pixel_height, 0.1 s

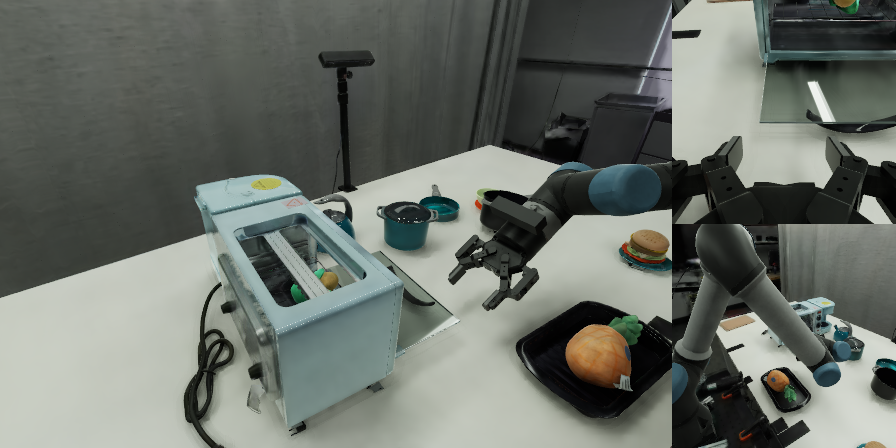R 234 443 502, -72 56 -41, -49 0 87, 73. Camera 508, -1 51 86, 100 2 0

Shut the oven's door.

R471291066500500500497
